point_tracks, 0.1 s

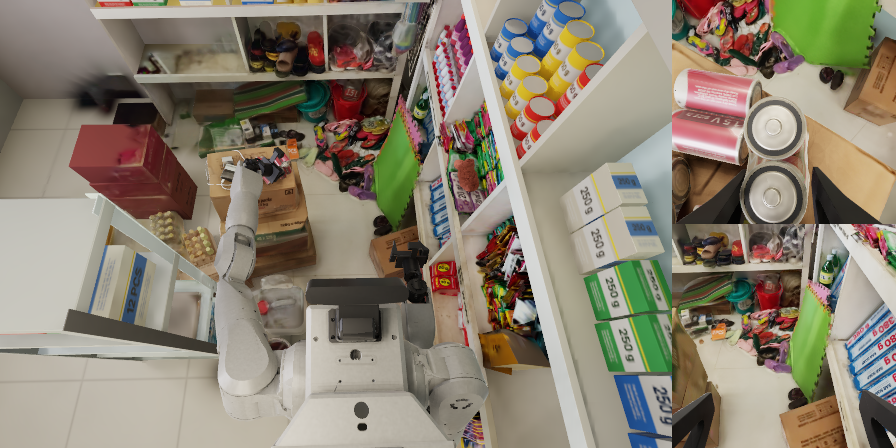R 265 73 1294, -1 -72 69, 100 0 2, 89. L -248 -236 1529, 44 -10 89, 70 66 -27, 39. Camera 1358, 1 -39 -92
0: (411.7, 269.5, 1.211)
1: (392.1, 243.4, 1.293)
2: (421.0, 243.5, 1.295)
10: (263.2, 169.7, 1.422)
11: (284.5, 175.0, 1.521)
12: (275.8, 166.8, 1.537)

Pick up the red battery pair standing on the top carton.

10: (263.0, 169.1, 1.420)
11: (282.7, 173.1, 1.522)
12: (276.9, 167.6, 1.532)
